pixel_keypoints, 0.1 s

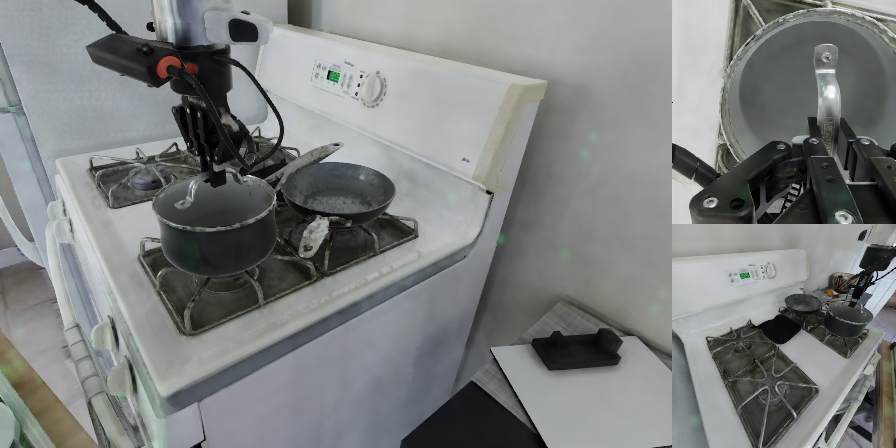R -168 -68 562, -4 85 52, -74 -37 56, 16. Camera 437, 5 -85 -52

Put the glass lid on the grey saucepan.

R366295504381431513373424497
